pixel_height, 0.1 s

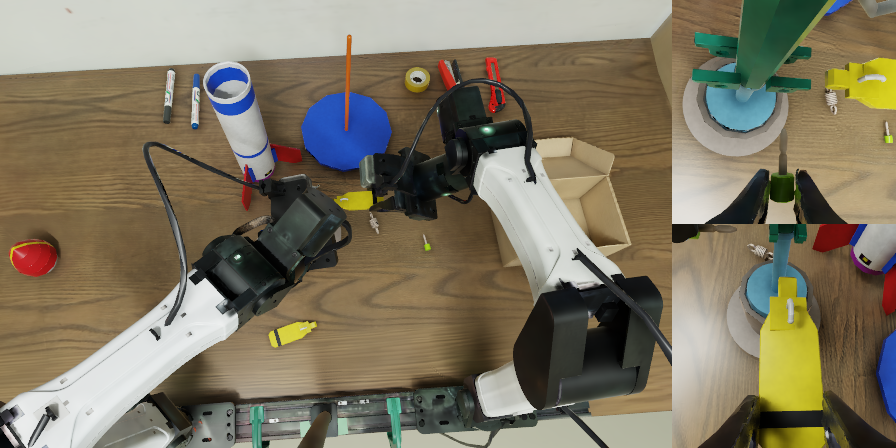R 62 657 283, -69 73 3, -7 -10 99, 29. L -39 651 218, 19 83 52, 96 -26 6, 10. Camera 835, 0 94 34, 100 0 0

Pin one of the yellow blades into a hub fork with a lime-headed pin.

R375197181500500502471 L313235185500500500490
